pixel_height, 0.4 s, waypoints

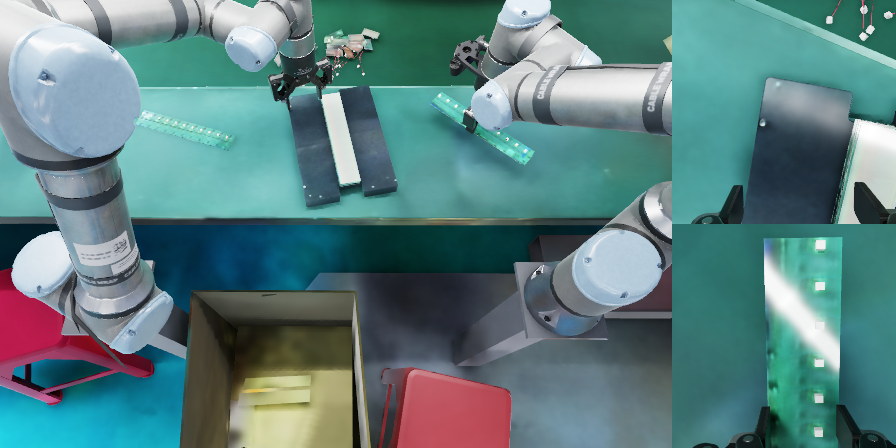R 313 833 642, 0 100 1, 68 -1 74, 47. L -93 820 700, 0 100 -1, 93 0 37, 76. Camera 909, -2 91 42, 100 2 0

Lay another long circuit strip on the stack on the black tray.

R421111106499540500460 L222107079500434501501
